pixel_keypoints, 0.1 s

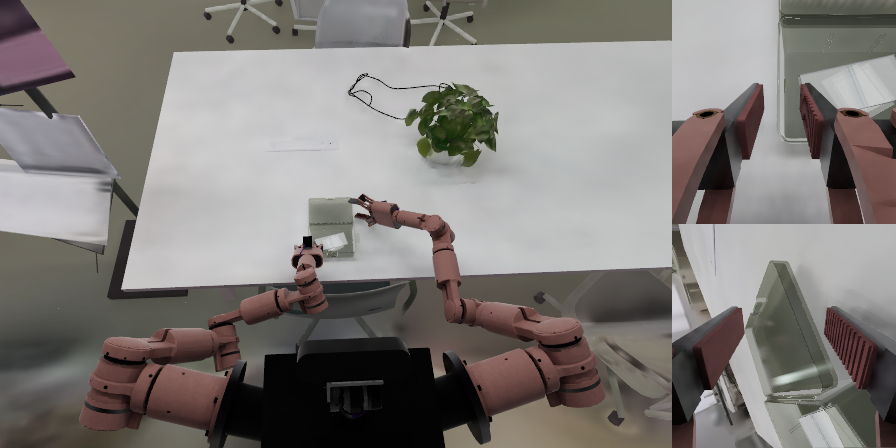R 66 -56 1394, -67 -17 72, 37 77 52, 57. L -88 71 1310, -3 -18 98, 100 -3 3, 26. Camera 1236, 1 -50 -87

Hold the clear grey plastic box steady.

R540484510511461507519490511 L472548508477535507471535508
